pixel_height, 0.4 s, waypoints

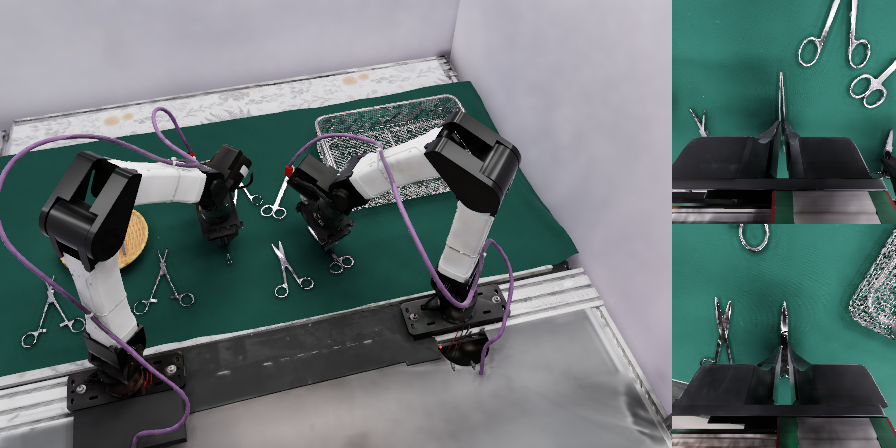R -22 991 735, -25 90 35, 81 -1 59, 11. L -233 991 747, -13 90 41, 95 -1 32, 7. Camera 1008, 0 78 62, 100 0 0

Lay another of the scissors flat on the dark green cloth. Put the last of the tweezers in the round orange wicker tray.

R318231047505499512489 L225224047511499493493
